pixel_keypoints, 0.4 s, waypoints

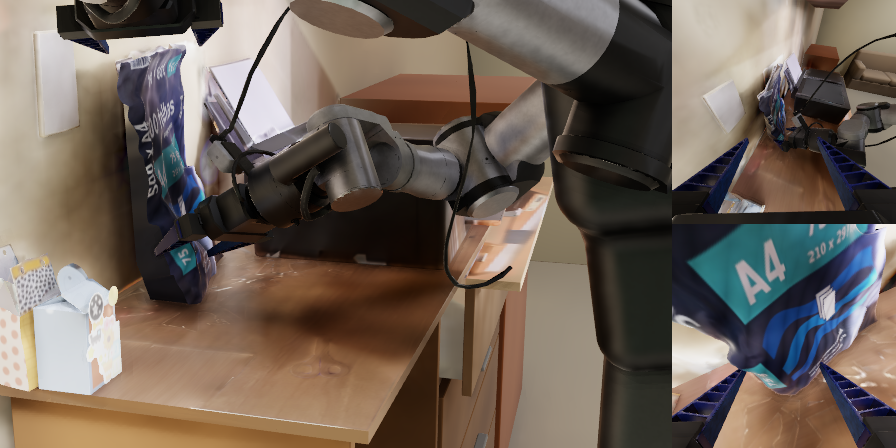R -205 36 1319, -78 36 50, 55 4 83, 103. L -204 -202 1066, -2 13 99, 100 -9 4, 102. Camera 424, 0 -97 -24

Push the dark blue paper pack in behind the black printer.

R409485517317528523379531518 L298171500374223500261236500
